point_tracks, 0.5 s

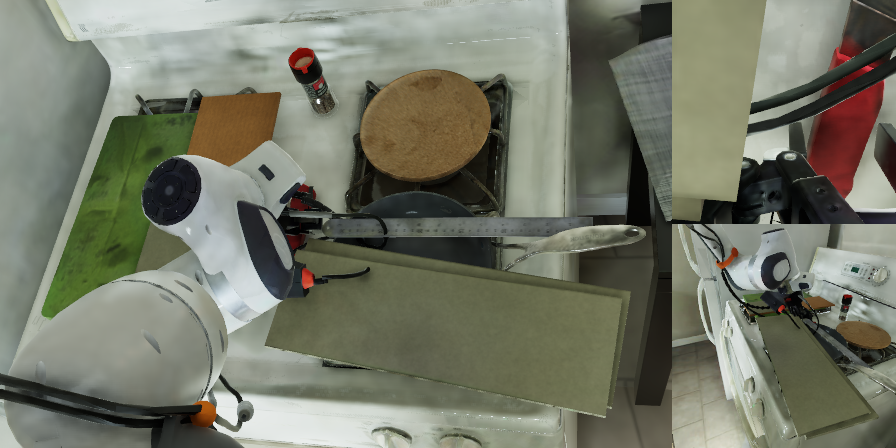R -58 4 1070, 30 10 95, -95 1 30, 45. Camera 901, -28 -47 -84
0: (260.1, 217.1, 0.956)
1: (316.4, 226.6, 1.060)
2: (272.8, 227.1, 1.080)

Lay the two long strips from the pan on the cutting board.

0: (258.8, 216.0, 0.956)
1: (315.3, 225.5, 1.060)
2: (272.1, 225.9, 1.079)
